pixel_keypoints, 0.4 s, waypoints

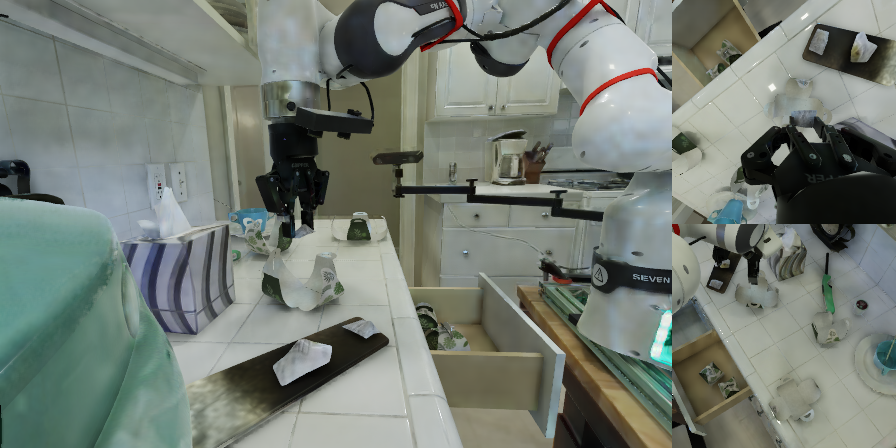R -61 7 530, 3 98 21, -62 18 -76, 39. Camera 450, -2 -98 -21

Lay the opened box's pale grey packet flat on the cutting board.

R467416360474538368470550370
